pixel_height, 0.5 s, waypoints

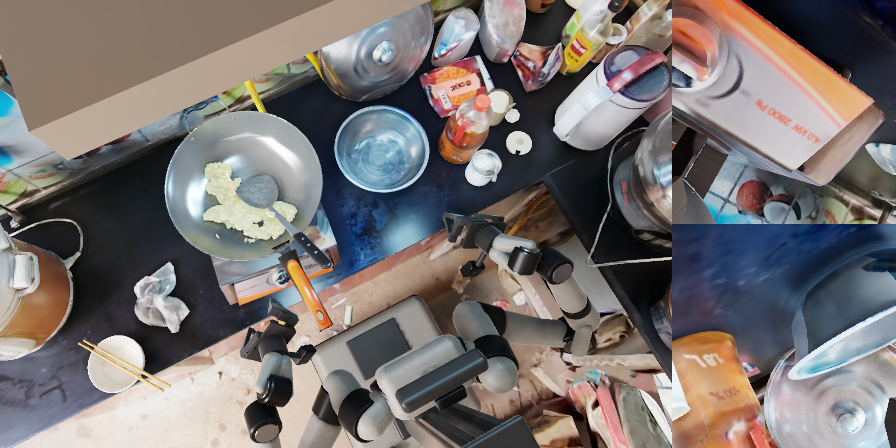R 303 1098 319, -36 65 67, -91 -40 -10, 89. L -164 1096 85, -33 65 69, -58 44 -69, 89. Camera 1231, 0 96 27, 100 0 0

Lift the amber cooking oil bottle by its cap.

R467210145488513525474
